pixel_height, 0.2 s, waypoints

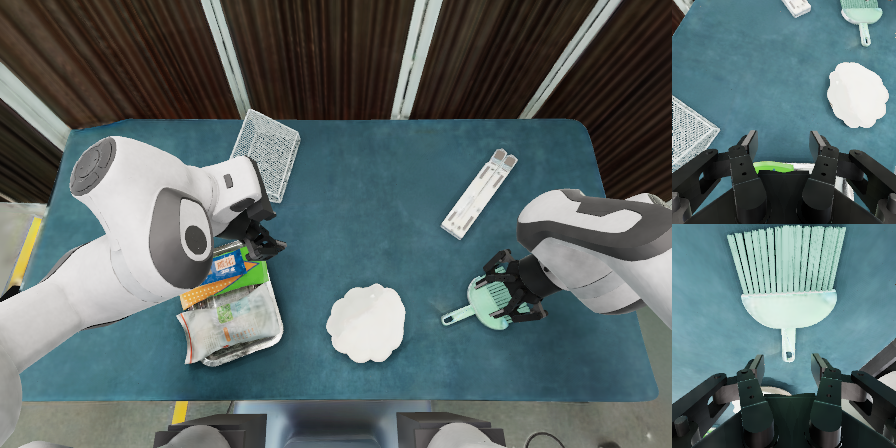R 306 750 161, -41 90 -15, 36 1 -93, 50. L -114 622 256, 41 90 15, 35 0 -94, 55. Camera 843, 0 92 39, 100 0 0

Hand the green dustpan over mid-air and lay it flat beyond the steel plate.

R492298099499500500499 L273230221
